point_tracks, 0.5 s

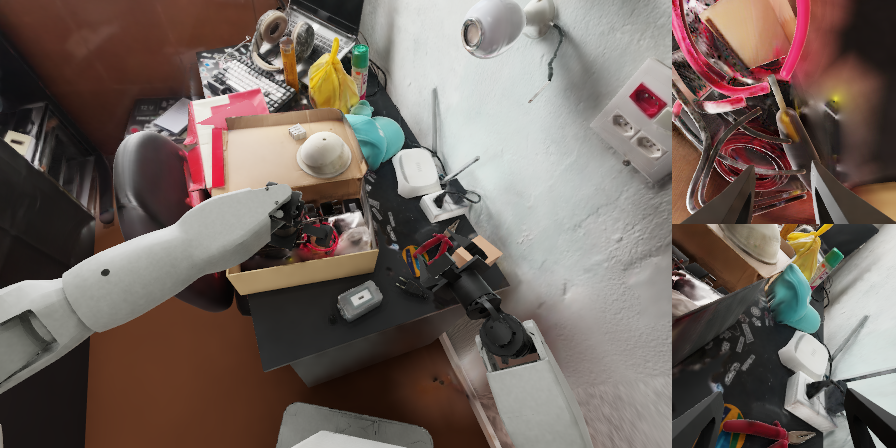R 203 45 673, -34 -65 69, 68 -67 -29, 76. L -120 23 780, -12 28 95, -27 92 -30, 35. Base. Head 10 59. Camera 790, 0 -51 -86
0: (472.9, 293.0, 0.591)
1: (418.4, 261.4, 0.687)
2: (454.8, 230.8, 0.659)
10: (283.5, 219.0, 0.666)
11: (281.4, 244.8, 0.772)
12: (288.7, 223.3, 0.789)
base: (0.000, 0.000, 0.000)
head: (0.177, 1.032)

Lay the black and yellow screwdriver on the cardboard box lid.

0: (502.9, 314.9, 0.594)
1: (438.6, 280.8, 0.681)
2: (483.6, 249.0, 0.662)
10: (284.4, 220.0, 0.666)
11: (282.3, 246.0, 0.772)
12: (289.7, 224.4, 0.789)
